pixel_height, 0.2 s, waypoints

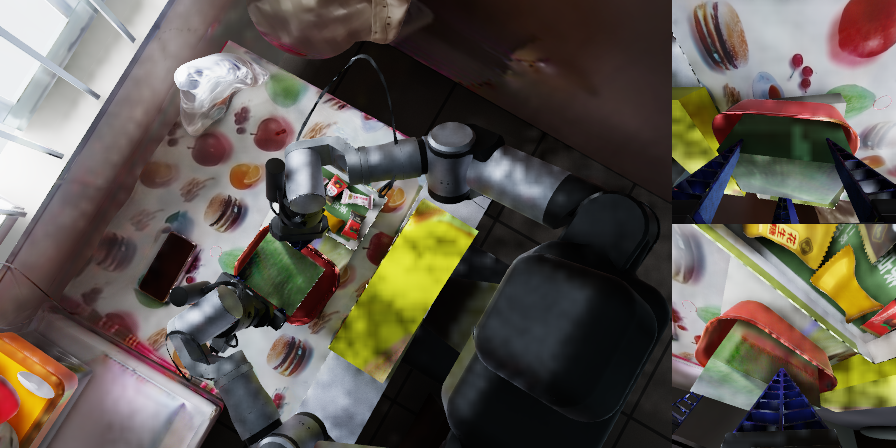R -86 1181 28, -12 92 -38, 98 17 9, 0. L -165 1178 -81, 20 98 4, -80 14 58, 103. Camera 1302, 0 100 7, 100 0 0

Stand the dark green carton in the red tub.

R301245124499500501500 L263298124502501499500
